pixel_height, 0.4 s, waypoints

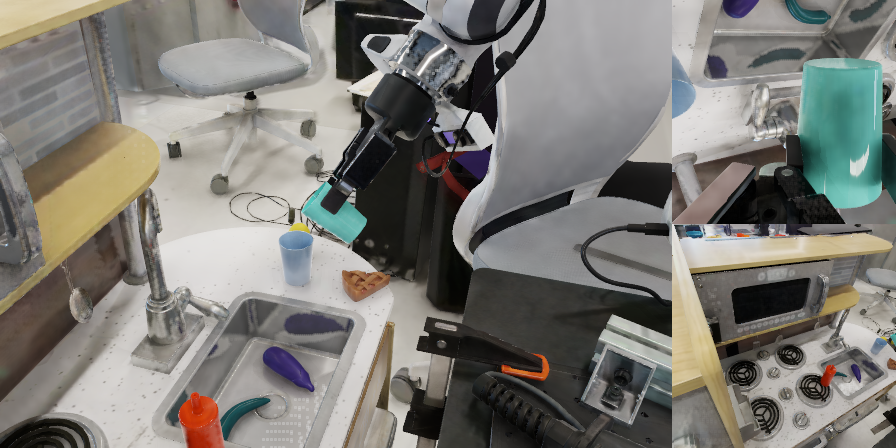R -5 363 618, -58 71 -41, 10 -43 -90, 45. Camera 533, 0 54 84, 100 0 0

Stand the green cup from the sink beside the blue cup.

R333212155498500496459
